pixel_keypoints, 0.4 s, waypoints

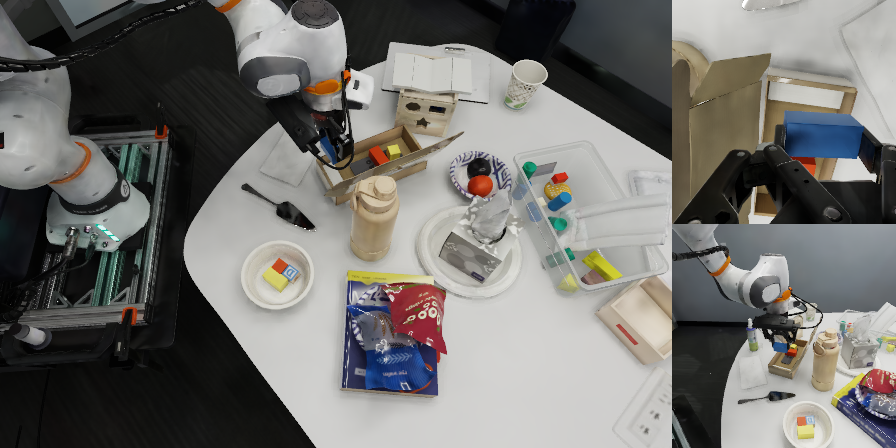R -8 -168 948, 6 43 90, -55 -74 39, 60. Camera 918, 0 -47 -88

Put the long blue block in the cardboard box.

R527312546532379545522355535
